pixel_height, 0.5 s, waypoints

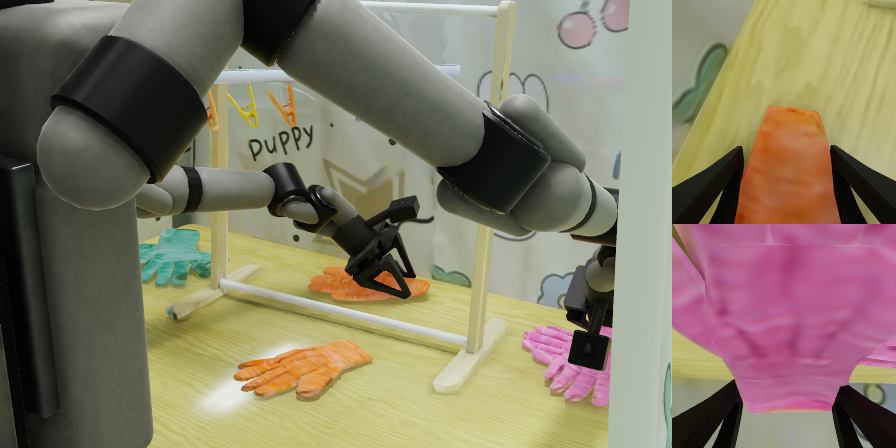R 371 495 1002, 32 82 47, -84 2 54, 54. L 108 510 1201, 72 69 -8, -21 11 -97, 54. Camera 532, 0 33 95, 100 0 0

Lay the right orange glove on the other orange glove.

R616331036501500499527 L409280027502504499521
